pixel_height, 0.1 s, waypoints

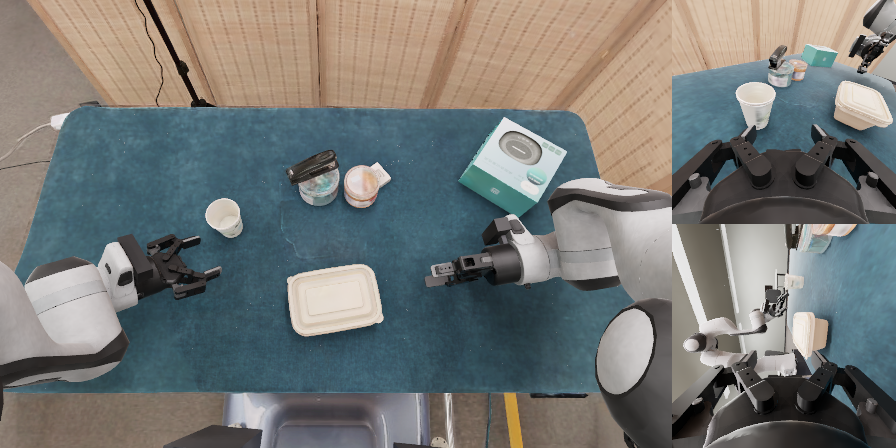R 192 714 173, -98 11 -16, 11 99 2, 85. L -263 778 234, 72 49 49, 62 -16 -77, 85. Camera 853, 1 93 37, 100 -1 0

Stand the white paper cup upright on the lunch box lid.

R431277138500500499499 L197239056518507497500
